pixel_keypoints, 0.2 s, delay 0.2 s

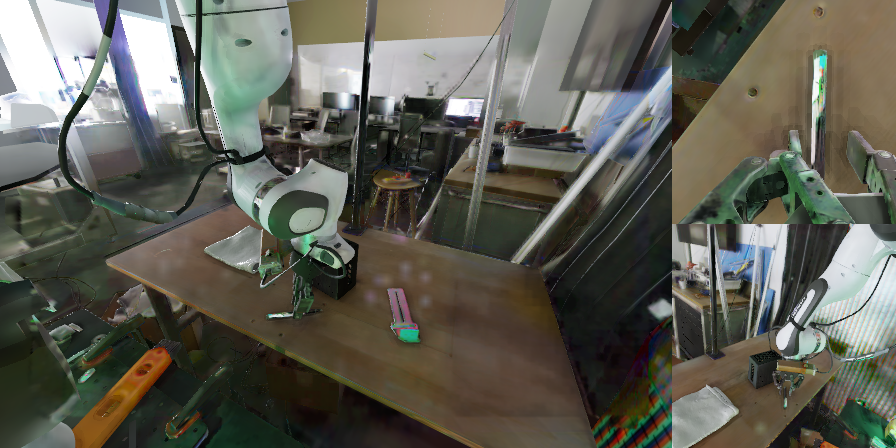R -91 194 624, -24 88 41, -21 -46 86, 40. Camera 435, 3 -89 -45

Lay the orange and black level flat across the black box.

R468529437460617418458580460
